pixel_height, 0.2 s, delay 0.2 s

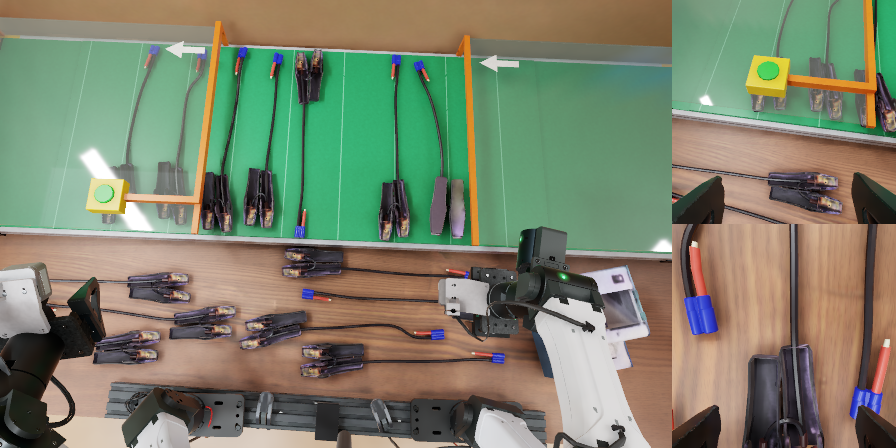R 260 789 53, -22 98 3, 6 -2 100, 66. L -349 586 56, -11 64 76, 99 1 13, 64. Camera 858, 2 97 25, 100 -2 0

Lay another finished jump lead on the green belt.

R469307056498498499500 L054288283501495500501
